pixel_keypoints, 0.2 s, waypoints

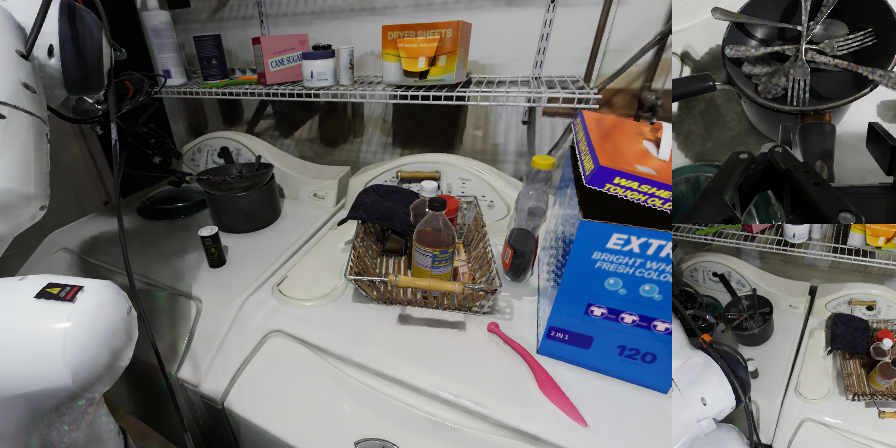R -403 -160 875, 76 55 34, 3 51 -86, 56. Camera 463, -6 -86 -51

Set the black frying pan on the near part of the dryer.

R298369512349406508339421516
